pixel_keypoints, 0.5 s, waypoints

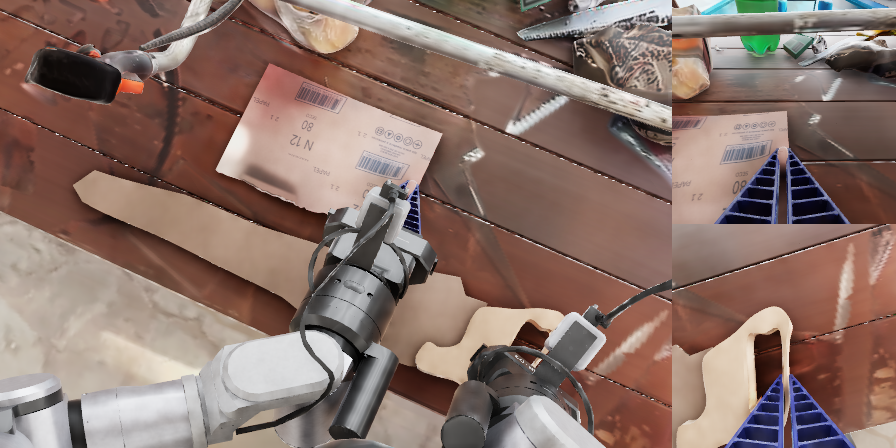R 207 161 1080, 26 -19 95, 78 62 -9, 8. L 82 -38 1117, 40 -72 57, 91 41 -13, 9. Camera 1115, 0 -24 -97

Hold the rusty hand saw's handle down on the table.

R692799497692725497706743498 L536557516581440515564431514
